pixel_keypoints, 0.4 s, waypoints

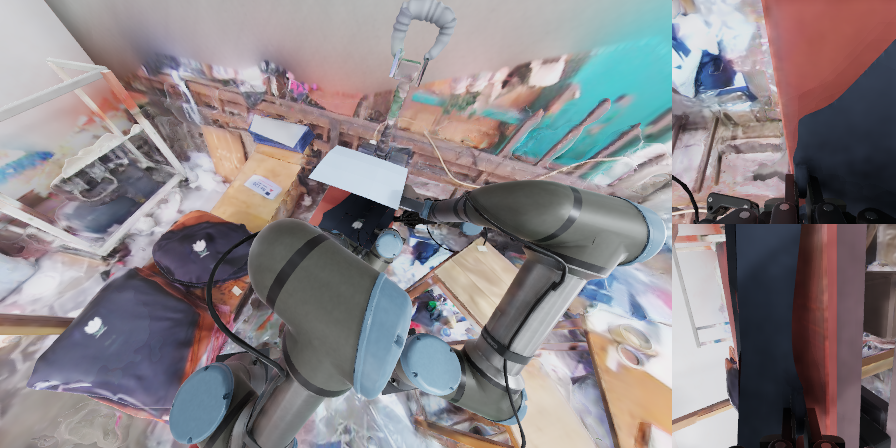R 295 -23 917, -94 8 34, 30 70 65, 9. L 238 47 845, 25 -3 97, -90 -38 22, 9. Camera 747, 7 -56 -83

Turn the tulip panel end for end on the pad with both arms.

R587490502560492506560495496 L553520499551515497555516501
